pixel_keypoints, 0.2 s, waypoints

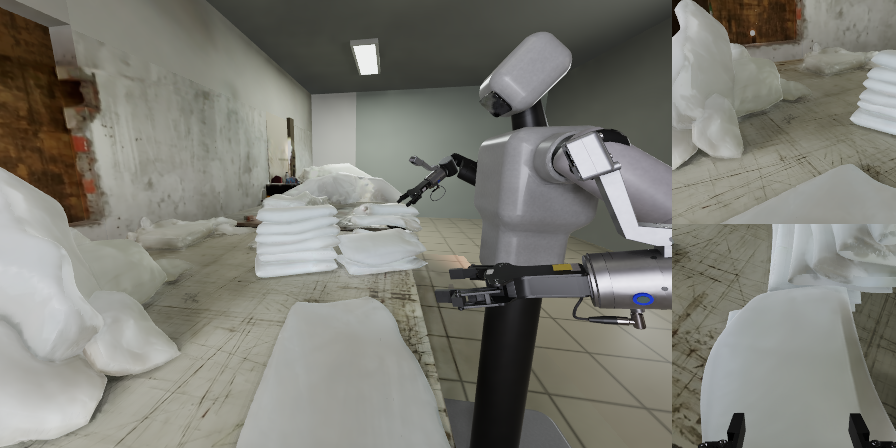R 298 -94 1196, -77 64 -5, -26 -25 93, 70. L 161 82 375, -79 16 59, 57 -17 80, 70. Camera 426, 0 -98 -20

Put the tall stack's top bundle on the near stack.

R582439519568471526558464523
